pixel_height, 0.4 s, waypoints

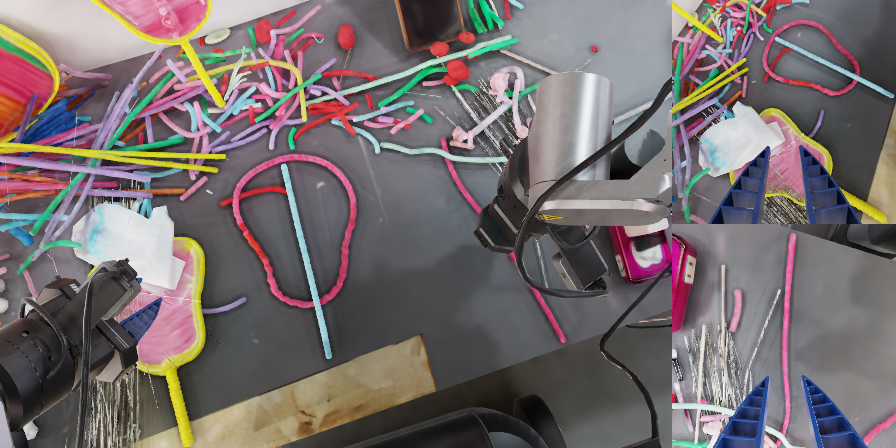R 214 932 147, 6 99 -10, -82 -1 -57, 32. L -220 877 59, 42 79 44, 72 0 -69, 28. Camera 1002, 0 99 16, 100 0 0

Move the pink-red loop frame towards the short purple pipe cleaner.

R581190144502499500571 L188279113488576524499
